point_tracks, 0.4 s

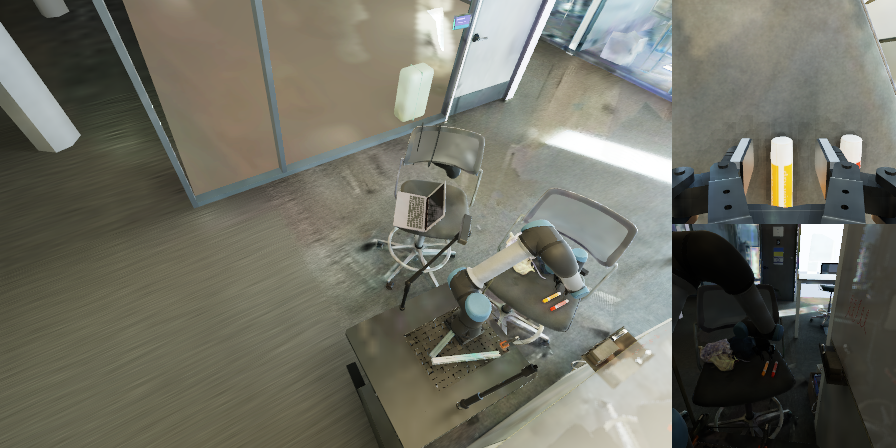R 1271 371 1916, 12 75 65, 40 57 -72, 40. Camera 1730, 0 -63 -78
0: (568.5, 275.9, 1.838)
1: (556.9, 286.1, 1.937)
2: (566.2, 293.6, 1.894)

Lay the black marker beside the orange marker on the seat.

0: (568.8, 274.5, 1.832)
1: (557.2, 284.7, 1.932)
2: (566.6, 292.2, 1.888)
